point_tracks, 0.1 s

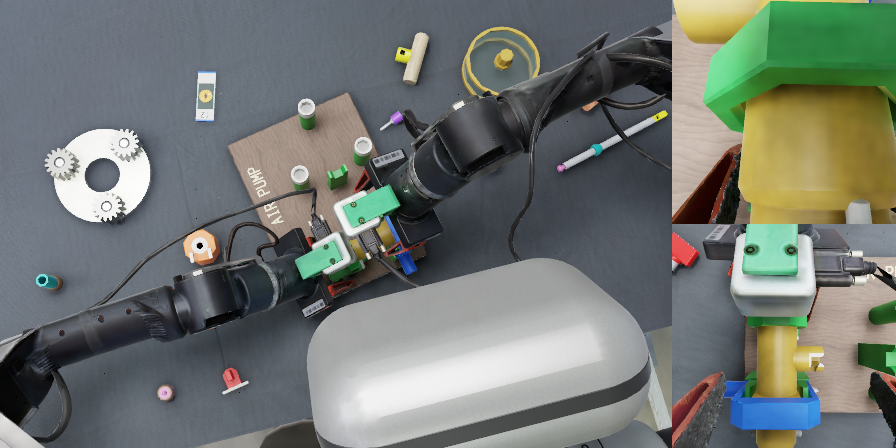R 53 -7 902, -39 33 86, -43 -89 15, 74. L 2 53 1014, 64 -16 75, 41 90 -16, 54. Camera 1037, 0 -17 -98
0: (428.0, 181.2, 0.799)
1: (396.6, 253.1, 0.895)
2: (362.7, 184.6, 0.909)
10: (275.9, 281.5, 0.924)
11: (348.8, 287.0, 1.008)
12: (326.5, 238.1, 1.020)

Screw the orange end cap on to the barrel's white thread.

0: (428.0, 181.5, 0.799)
1: (396.7, 253.5, 0.895)
2: (362.6, 184.6, 0.909)
10: (267.0, 284.8, 0.914)
11: (340.5, 289.9, 0.999)
12: (317.9, 240.9, 1.011)
